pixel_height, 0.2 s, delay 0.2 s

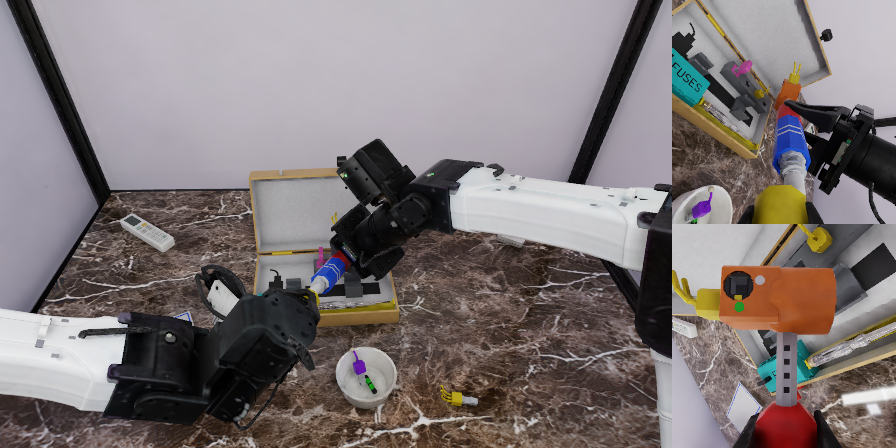R 7 509 517, -42 81 40, 65 58 -49, 30. L -47 463 383, 32 38 87, 42 -88 23, 30. Camera 663, -1 65 76, 100 1 0

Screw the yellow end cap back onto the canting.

R343259152500500500488 L306300208500499499489
